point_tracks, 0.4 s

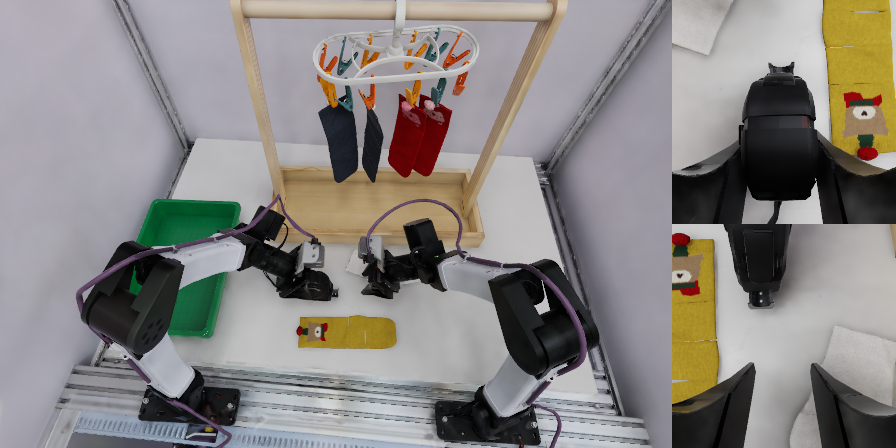R 70 140 907, -84 22 49, 9 -84 53, 43. L -62 148 901, 78 41 46, -4 78 -62, 43. Camera 889, -1 -56 -83
0: (412.1, 274.2, 0.849)
1: (364.5, 294.3, 0.891)
2: (365.7, 270.1, 0.924)
10: (266.7, 267.8, 0.846)
11: (309.1, 297.9, 0.882)
12: (311.4, 274.4, 0.921)

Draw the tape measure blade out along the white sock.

0: (411.8, 277.2, 0.848)
1: (364.0, 298.3, 0.886)
2: (365.0, 274.0, 0.922)
10: (272.1, 259.8, 0.839)
11: (318.2, 280.4, 0.879)
12: (319.2, 272.8, 0.891)
